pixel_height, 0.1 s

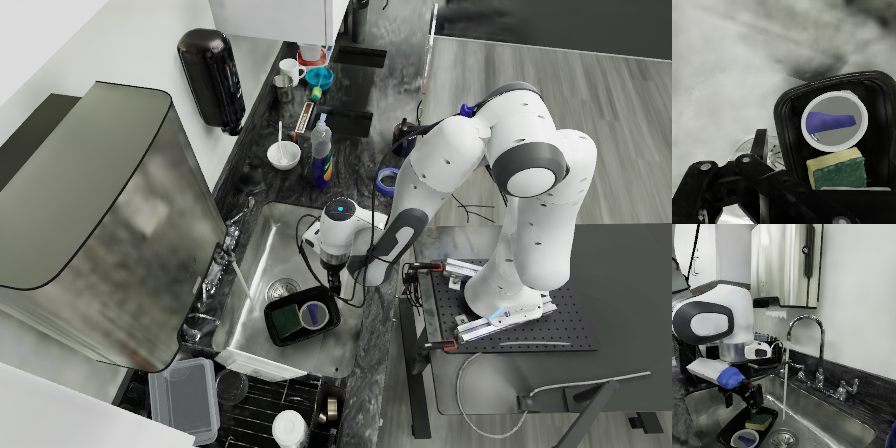R -16 1063 515, -8 100 -3, 14 -2 -99, 88. Camera 1081, 0 83 56, 100 0 0

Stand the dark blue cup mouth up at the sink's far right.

R350261069494519497501
